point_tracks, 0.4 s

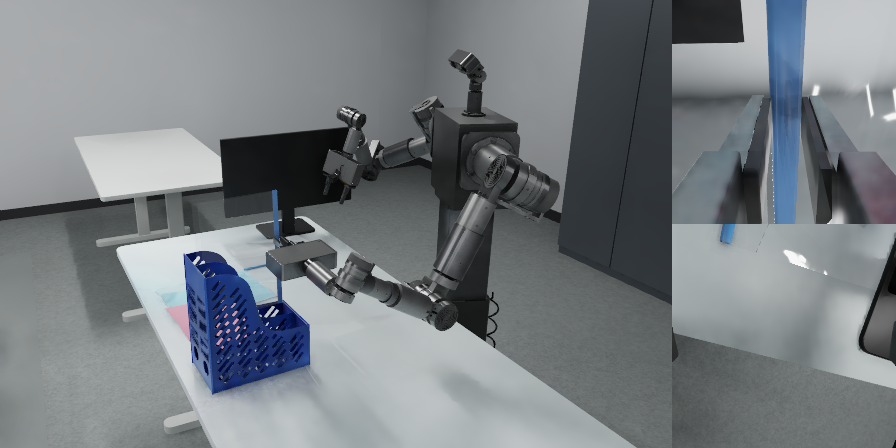R -8 -104 2370, -31 91 29, -69 -42 58, 80. L -143 44 1612, -52 -37 77, -85 18 -49, 11. Camera 913, 0 -94 -34
0: (343.9, 166.4, 2.335)
1: (343.2, 201.6, 2.341)
2: (324.8, 191.0, 2.399)
10: (302.7, 260.5, 1.520)
11: (274.6, 242.4, 1.605)
12: (285.5, 240.0, 1.620)

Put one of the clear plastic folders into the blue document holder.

0: (344.0, 166.8, 2.337)
1: (343.4, 201.9, 2.342)
2: (324.9, 191.3, 2.401)
10: (301.3, 272.8, 1.529)
11: (275.4, 253.7, 1.617)
12: (282.4, 252.1, 1.627)
